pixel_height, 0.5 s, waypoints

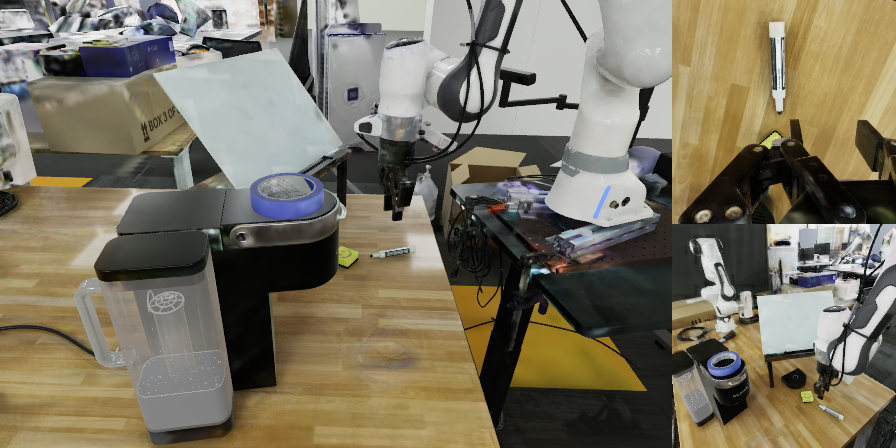R 128 443 839, 1 100 -2, 26 -2 -97, 47. Camera 590, 0 49 87, 100 -1 0

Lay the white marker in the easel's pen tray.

R401230071501496499499
